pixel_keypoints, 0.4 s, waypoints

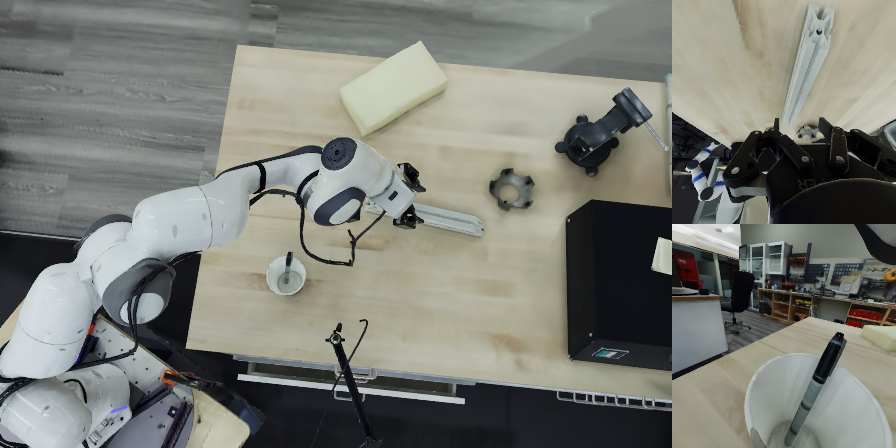R 193 -42 1300, 55 25 80, 9 -97 24, 70. Camera 1355, 0 -26 -96

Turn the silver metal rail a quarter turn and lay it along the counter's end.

R565447532586502525593453524
